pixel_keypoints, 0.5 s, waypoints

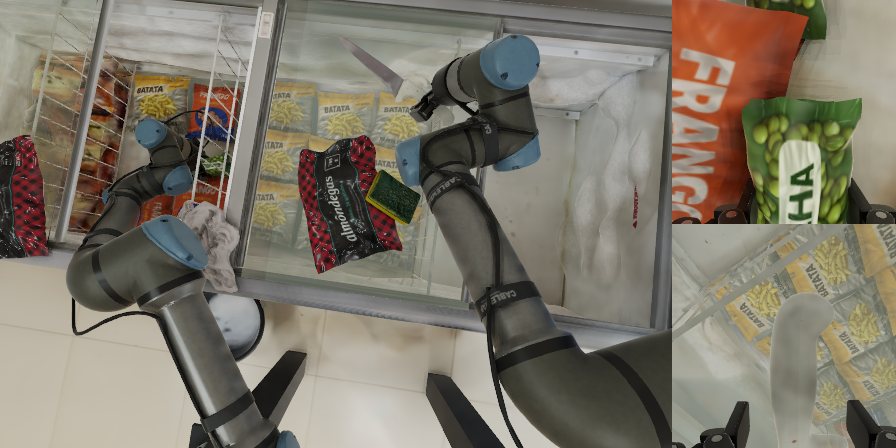R 194 -274 874, -19 -11 98, -64 77 -3, 68. L -421 -184 1311, 13 14 98, -16 -97 16, 57. Camera 1343, -6 -10 -99

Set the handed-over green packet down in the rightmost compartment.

R622275416610267428577328427 L332358323354373338352392343
